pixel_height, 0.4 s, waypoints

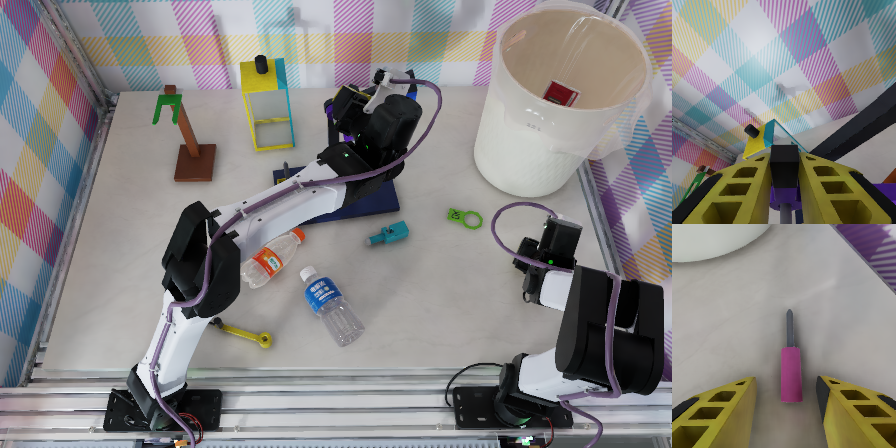R 408 933 464, 31 73 61, 89 1 -46, 43. L 20 653 639, -26 16 95, 81 57 13, 18. Camera 948, -1 87 50, 100 1 0

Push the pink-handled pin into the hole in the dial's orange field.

R542256014500501500501 L352095295500500500482
